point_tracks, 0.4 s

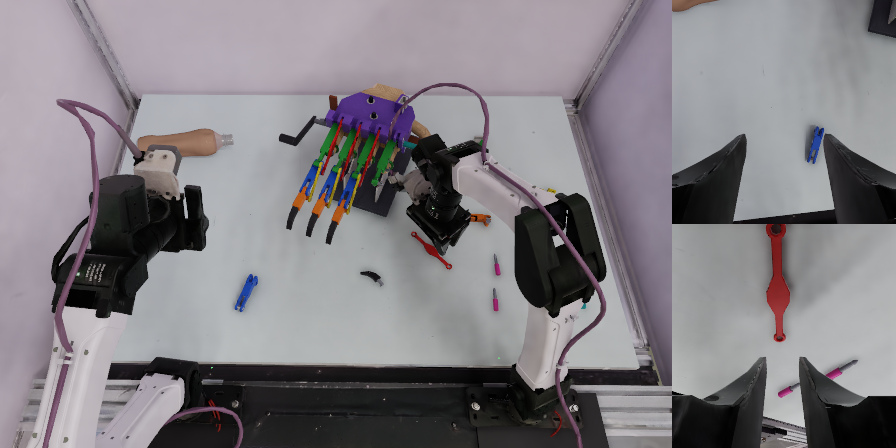R 223 41 1015, 0 49 87, 76 -57 32, 25. L -249 -9 811, 12 -43 89, 99 9 -9, 62. Camera 958, -1 -51 -86
0: (457.3, 214.4, 0.910)
1: (437.2, 250.3, 1.007)
2: (452.3, 237.6, 1.022)
10: (150.9, 254.4, 0.704)
11: (208.1, 221.0, 0.808)
12: (159.8, 216.6, 0.815)

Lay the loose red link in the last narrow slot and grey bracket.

0: (453.5, 223.9, 0.938)
1: (435.0, 259.4, 1.034)
2: (450.0, 246.7, 1.049)
10: (150.9, 254.4, 0.704)
11: (208.4, 220.9, 0.808)
12: (159.7, 216.4, 0.815)
